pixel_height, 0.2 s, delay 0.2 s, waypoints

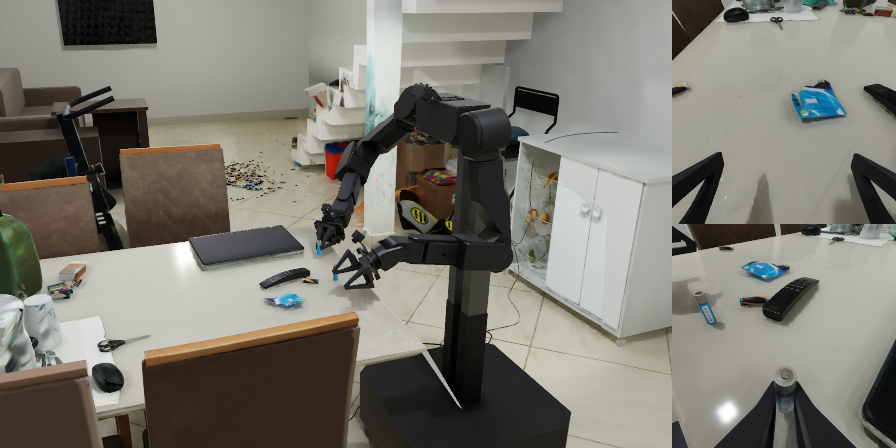R -52 771 1899, -38 35 -86, -92 0 40, 13. L 17 731 1569, -87 40 -28, -31 0 95, 99. Camera 813, 0 34 94, 100 0 0

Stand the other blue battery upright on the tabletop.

R318249032500501500488 L342278082
